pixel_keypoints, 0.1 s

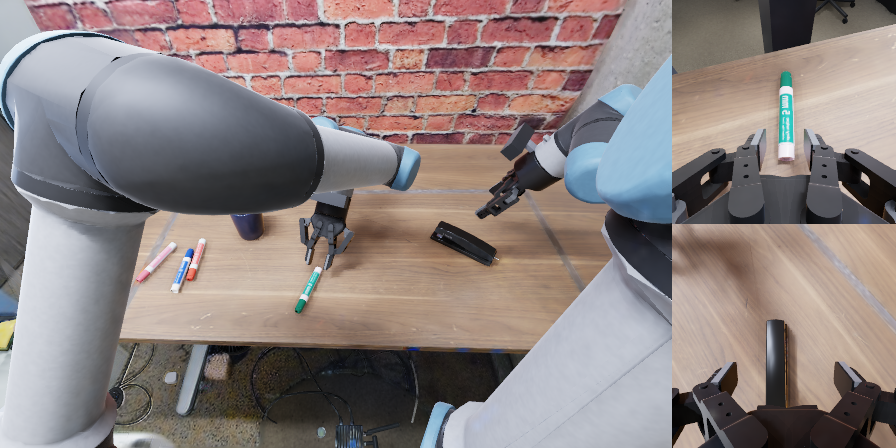R 337 -48 702, -34 43 84, 60 -59 54, 85. L -40 82 732, -25 97 6, -93 -26 24, 35. Camera 639, -1 -68 -73

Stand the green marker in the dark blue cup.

R696423500642489497659449502 L494487505469556507493567504
